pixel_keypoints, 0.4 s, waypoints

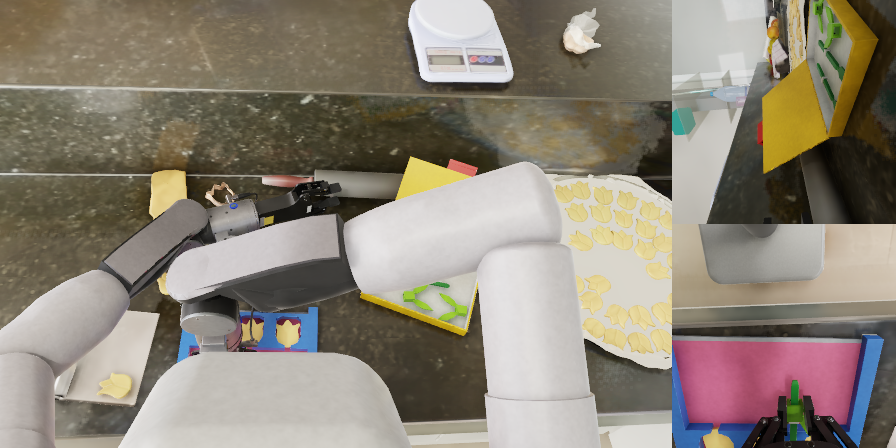R -161 221 813, -10 54 84, -100 -4 -9, 14. L -7 -49 959, 93 -25 28, -11 52 85, 29. Camera 846, 9 -56 -82

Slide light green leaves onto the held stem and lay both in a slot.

R369682498385726497371726499 L430483500495470502498445498
